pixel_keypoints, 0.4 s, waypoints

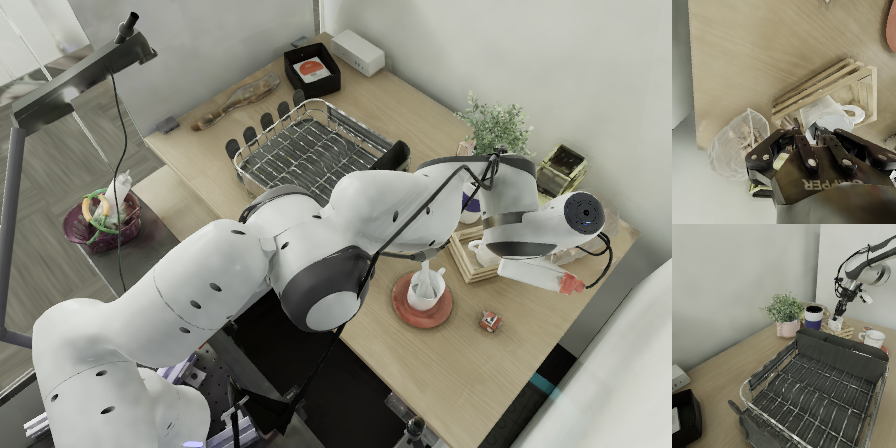R 410 53 1015, 7 21 98, -95 -27 13, 23. Camera 1168, 0 -53 -85

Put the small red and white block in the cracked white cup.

R703508461691527466675520465
